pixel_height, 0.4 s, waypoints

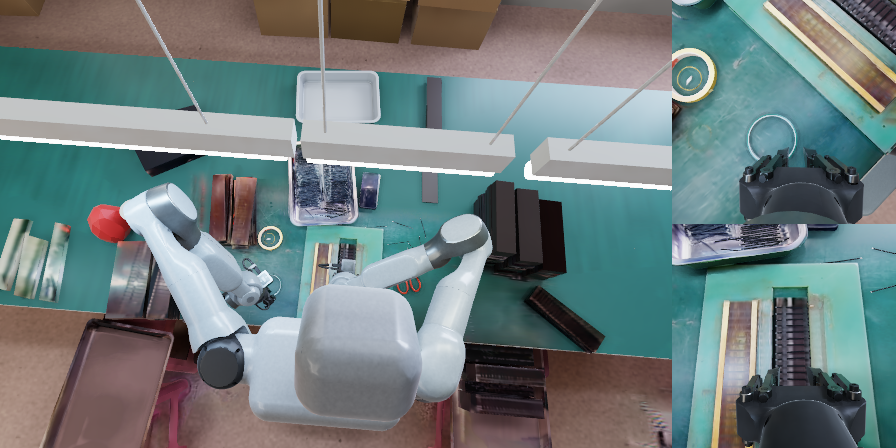R 43 1325 254, 2 95 31, 100 0 -7, 40. L -223 1344 191, 13 99 11, 65 1 -76, 23. Camera 1386, 1 95 32, 100 -1 0

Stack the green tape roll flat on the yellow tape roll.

R346276061500500500499 L276294014500500500501
